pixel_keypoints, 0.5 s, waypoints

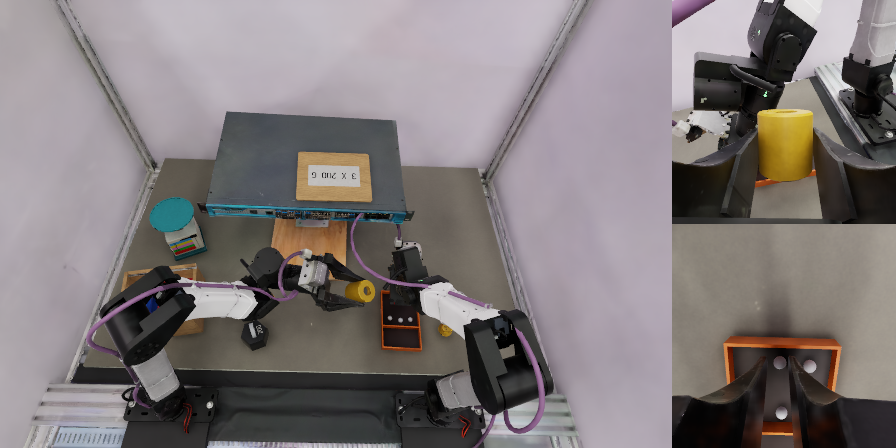R 169 192 1010, -2 6 100, 100 3 2, 20. L 51 145 802, 98 10 -20, -18 89 -42, 46. Camera 964, 3 -57 -82

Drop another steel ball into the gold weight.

R572616506556608505567608505 L470590500523607512524594488
